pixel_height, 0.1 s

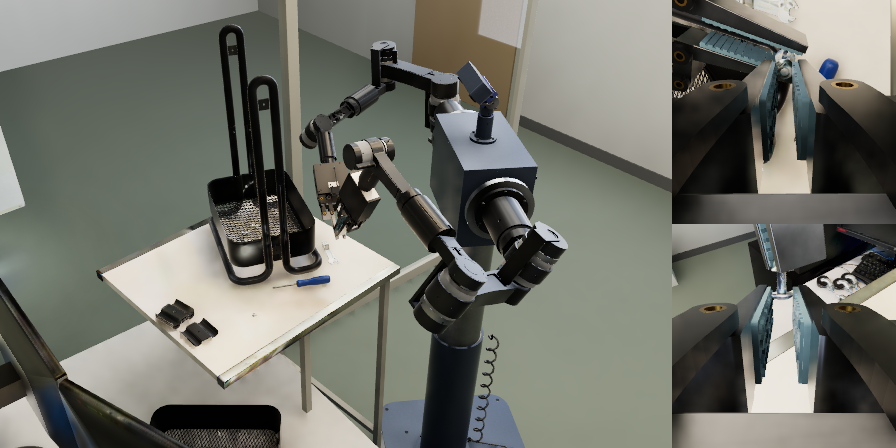R 11 1093 1558, 14 51 -85, -99 2 -15, 11. L 12 1064 1533, -28 88 38, 48 47 -74, 8. Camera 1251, 0 56 83, 100 0 0

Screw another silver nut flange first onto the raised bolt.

R340232158500500500489 L340229187498515508492
